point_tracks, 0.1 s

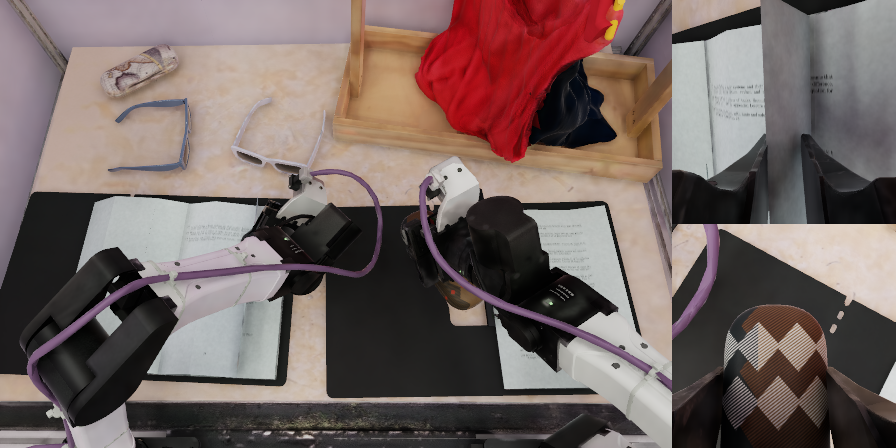R 135 20 750, -39 -41 82, 87 -46 19, 61. L -136 26 865, -40 -39 83, 79 31 53, 19. Camera 841, -3 -41 -91
0: (482.8, 279.2, 0.651)
1: (406.6, 251.3, 0.742)
2: (453.6, 224.7, 0.757)
10: (276.2, 273.6, 0.766)
11: (263.8, 243.2, 0.875)
12: (243.2, 236.2, 0.855)

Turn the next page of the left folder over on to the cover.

0: (482.8, 279.3, 0.651)
1: (418.6, 244.5, 0.746)
2: (441.9, 231.2, 0.753)
10: (276.5, 273.4, 0.769)
11: (263.3, 243.2, 0.878)
12: (243.1, 236.4, 0.857)
